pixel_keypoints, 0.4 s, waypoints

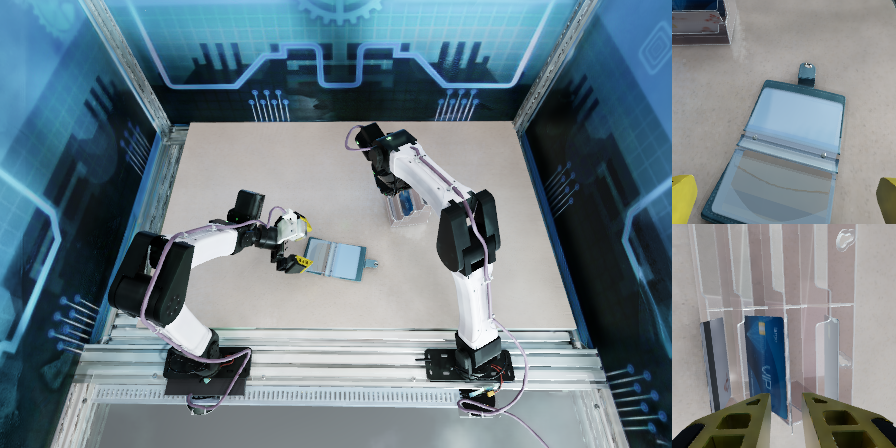R 179 -100 1004, 39 16 91, 89 -30 -33, 16. L -71 55 968, 86 20 46, 7 86 -50, 92. Camera 953, -1 -50 -87

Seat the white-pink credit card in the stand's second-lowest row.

R557427501565450498575444501 L428519500473564498472502502
